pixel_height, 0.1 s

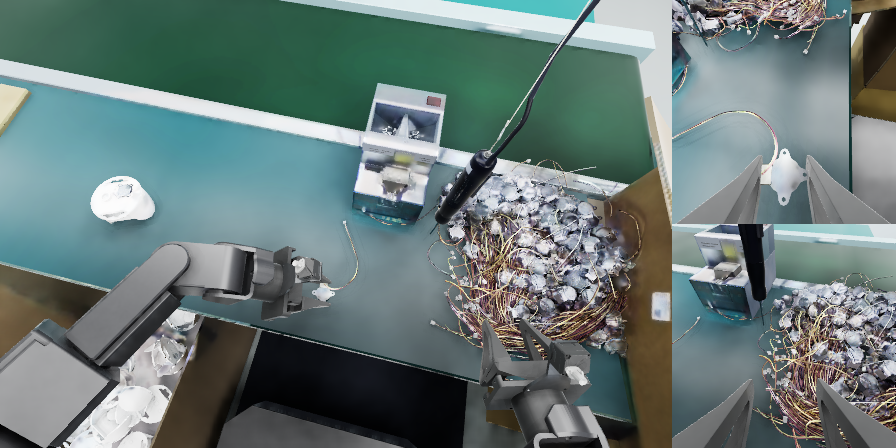R 228 486 58, -2 43 90, 100 0 3, 48. L -23 560 124, 78 62 -3, -3 -1 -100, 33. Camera 619, 0 92 40, 100 0 0

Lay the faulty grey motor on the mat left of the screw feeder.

R506329134500500500501 L301290069501482499492
